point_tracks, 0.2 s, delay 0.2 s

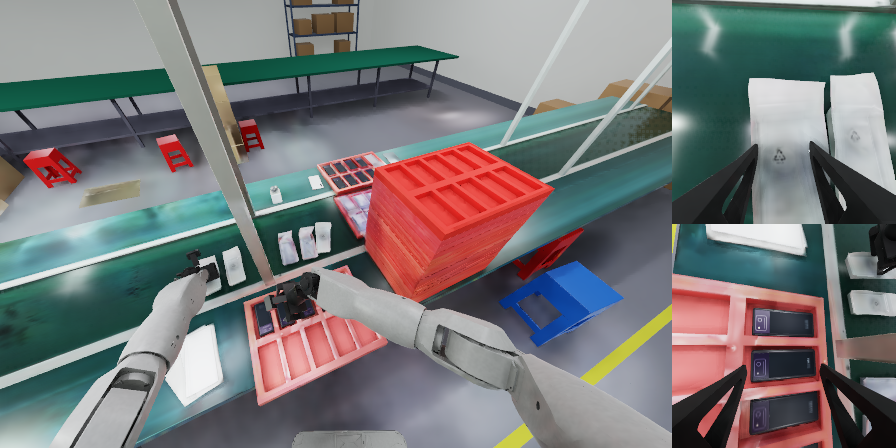R -190 296 809, -59 57 57, -37 -82 44, 86. L -547 213 959, -31 14 94, 87 -34 34, 59. Base. Camera 883, 0 -69 -72
0: (299.7, 293.6, 0.740)
1: (286.9, 321.9, 0.786)
2: (278.9, 292.8, 0.832)
10: (199.6, 276.5, 0.847)
11: (216.7, 270.5, 0.973)
12: (196.7, 278.3, 0.946)
base: (0.000, 0.000, 0.000)

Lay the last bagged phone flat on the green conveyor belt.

0: (294.6, 288.2, 0.758)
1: (284.4, 316.4, 0.806)
2: (276.8, 288.4, 0.855)
10: (202.3, 277.5, 0.866)
11: (213.7, 273.6, 0.985)
12: (204.3, 277.4, 0.972)
